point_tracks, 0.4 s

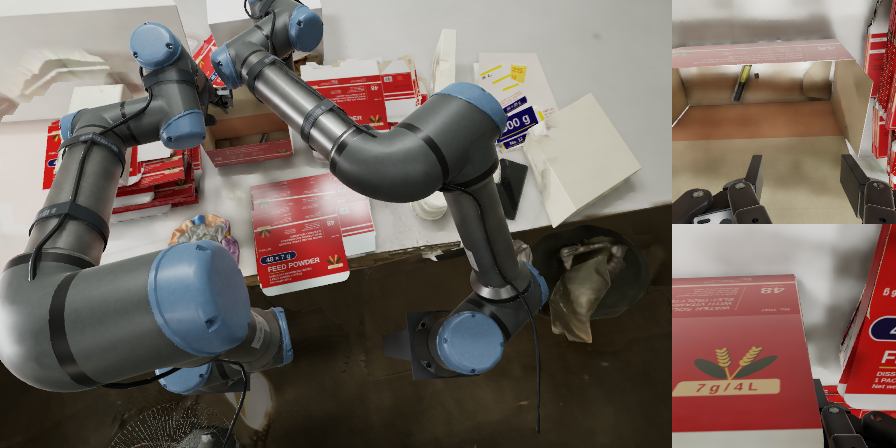R -131 -289 992, 5 62 78, 99 -13 4, 12. L -301 -280 909, -1 4 100, -99 11 -2, 55. Camera 979, 0 -32 -95
0: (279.7, 74.1, 0.898)
1: (281.2, 116.8, 0.991)
2: (293.1, 115.4, 0.993)
10: (195.7, 90.5, 0.789)
11: (198.2, 111.7, 0.908)
12: (228.7, 108.4, 0.910)

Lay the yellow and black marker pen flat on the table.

0: (279.8, 74.4, 0.899)
1: (283.5, 116.7, 0.992)
2: (291.0, 115.8, 0.993)
10: (219.1, 103.8, 0.898)
11: (227.4, 130.9, 1.015)
12: (246.4, 130.4, 1.009)
